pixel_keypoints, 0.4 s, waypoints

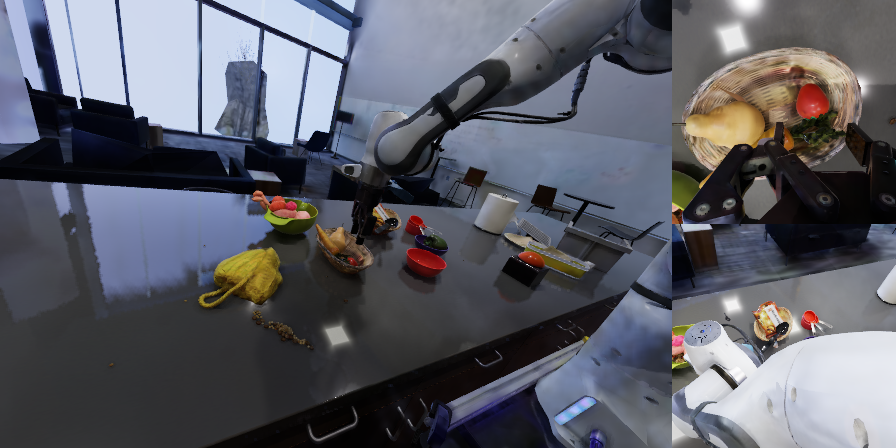R 62 38 720, -22 89 39, 16 43 -89, 58. Camera 425, 22 -89 -40

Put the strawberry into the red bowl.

R527504538514544539520568531
